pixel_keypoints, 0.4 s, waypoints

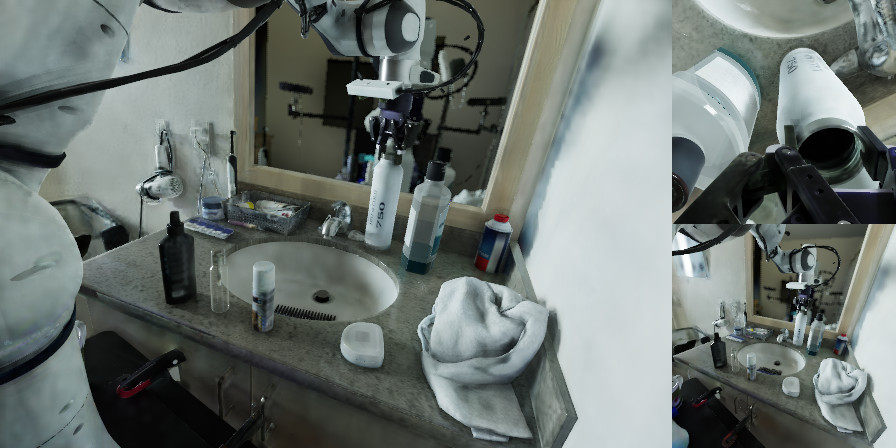R 132 -162 807, -3 91 42, -64 -35 69, 48. Camera 389, 10 -92 -38

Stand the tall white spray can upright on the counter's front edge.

R546295371546385394536381363
